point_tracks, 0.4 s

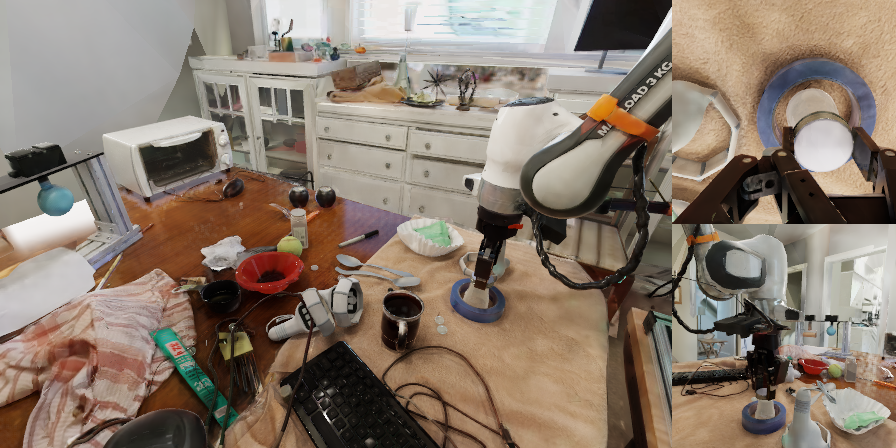R 300 108 692, 3 86 51, -53 45 -72, 43. Camera 528, -1 -86 -51
0: (495.5, 226.8, 0.630)
1: (486.6, 268.8, 0.714)
2: (479.8, 286.1, 0.669)

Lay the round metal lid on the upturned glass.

0: (496.6, 228.1, 0.630)
1: (484.8, 274.7, 0.701)
2: (482.3, 281.1, 0.685)
